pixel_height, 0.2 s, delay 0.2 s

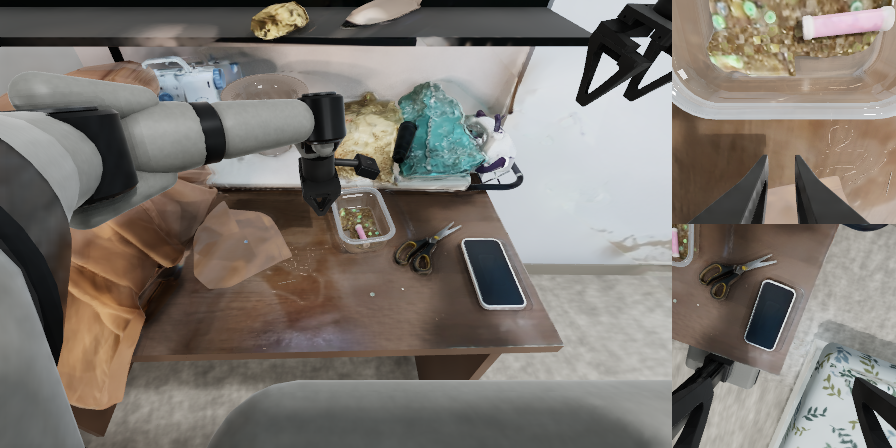R 354 188 416, -15 98 13, 93 9 35, 89. L -28 455 484, 1 100 2, 17 2 -98, 17. Base. Camera 527, 0 72 69, 100 -1 0

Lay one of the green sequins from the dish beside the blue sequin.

R611093339500500500500 L346202073501499501501 B500500500
